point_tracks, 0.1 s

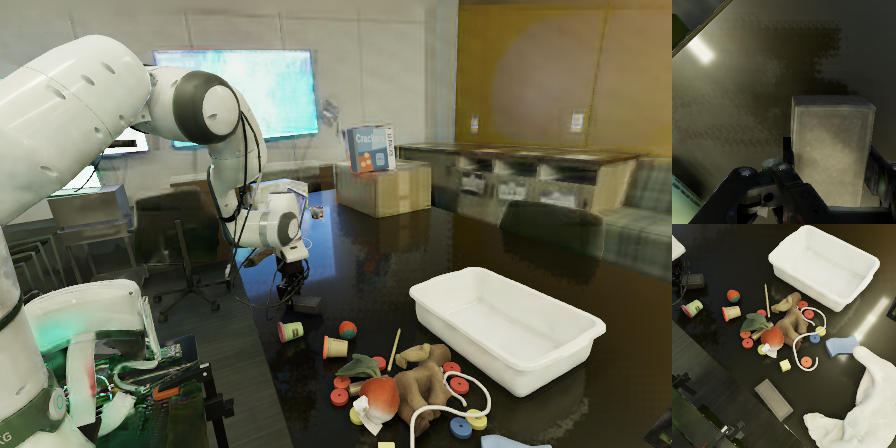R -129 241 1014, 6 95 32, 31 -32 90, 50. Camera 555, -7 -95 -30
0: (290.0, 267.1, 0.976)
1: (288.8, 308.8, 0.982)
2: (298.6, 296.6, 1.045)

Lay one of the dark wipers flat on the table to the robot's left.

0: (292.5, 269.0, 0.983)
1: (294.6, 307.2, 1.005)
2: (298.5, 302.0, 1.032)
